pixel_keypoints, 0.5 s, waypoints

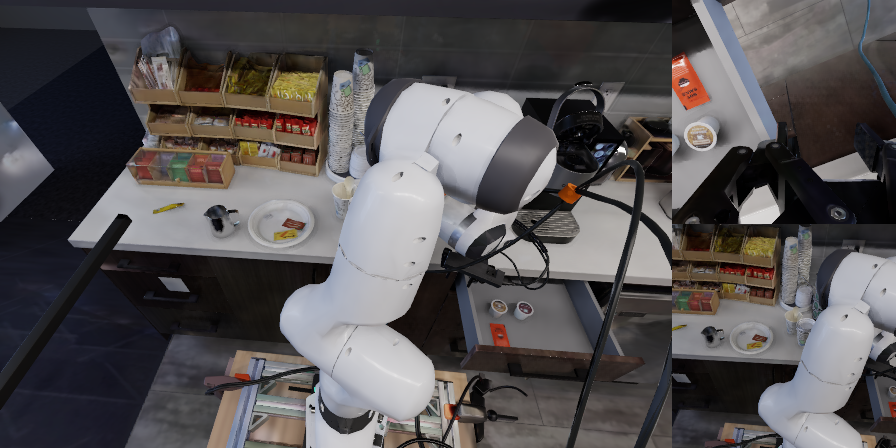R 357 161 965, -2 67 74, -88 -36 30, 58. Camera 852, 0 -67 -74

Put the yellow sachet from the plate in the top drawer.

R562502491566553486547534496
